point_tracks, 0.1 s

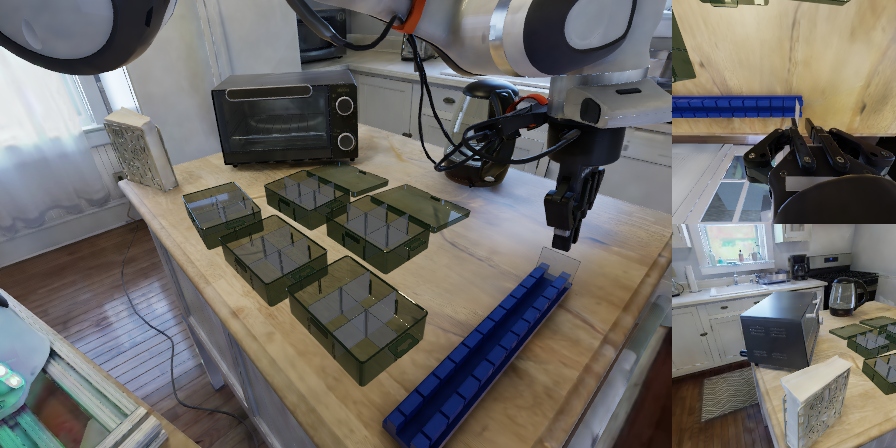R 322 19 490, 13 89 44, 75 -38 54, 22. Camera 384, -4 -84 -54
0: (581.4, 153.9, 0.437)
1: (559.7, 243.5, 0.479)
2: (571.4, 231.7, 0.502)

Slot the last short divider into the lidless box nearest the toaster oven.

0: (576.8, 165.9, 0.451)
1: (558.2, 252.5, 0.491)
2: (569.7, 240.3, 0.514)
